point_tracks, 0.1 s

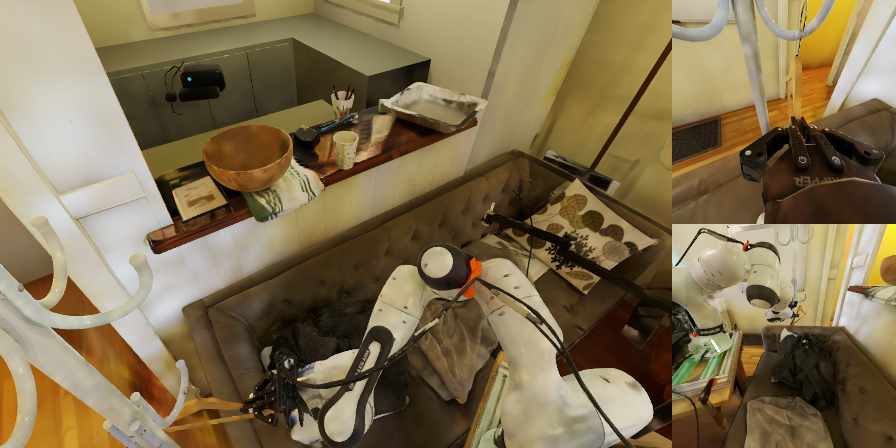R -230 467 880, -90 39 17, -16 -67 72, 12. Camera 1045, 0 -73 -69
0: (287.3, 391.8, 0.860)
1: (245.9, 413.1, 0.869)
2: (246.3, 399.9, 0.892)

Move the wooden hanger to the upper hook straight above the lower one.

0: (295.4, 374.7, 0.881)
1: (255.0, 393.6, 0.894)
2: (255.0, 385.8, 0.908)
